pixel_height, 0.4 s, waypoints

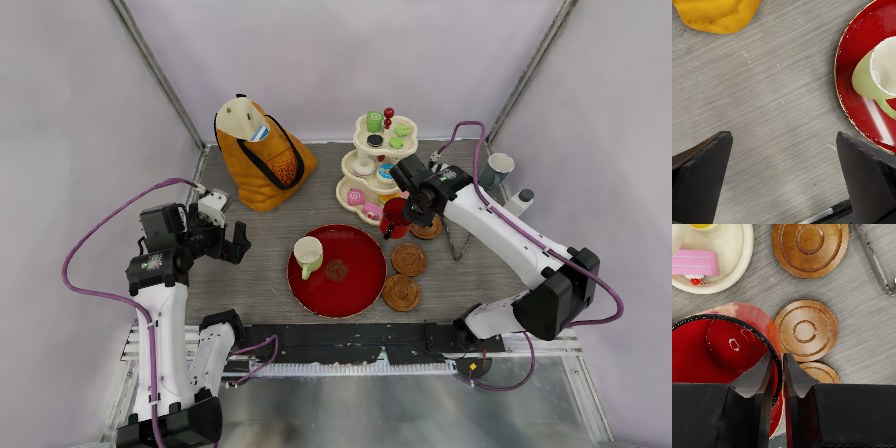R 194 663 396, 22 85 48, 88 4 -47, 6. L -274 633 330, 32 61 72, 91 1 -42, 85. Camera 854, -2 87 50, 100 2 0

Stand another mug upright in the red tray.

R375269157502496494494 L233236220500500500501
